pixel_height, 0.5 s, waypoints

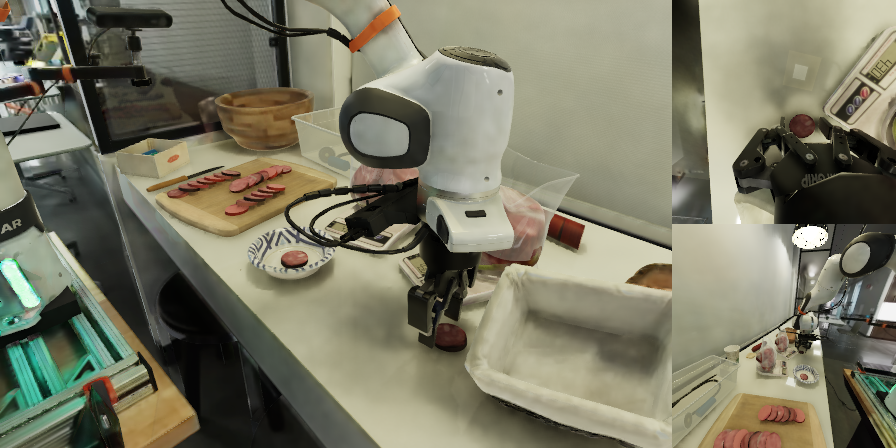R 127 399 450, -2 100 2, 66 0 75, 64. Camera 416, -2 47 88, 100 3 0

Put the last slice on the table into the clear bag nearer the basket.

R448336005498498499499
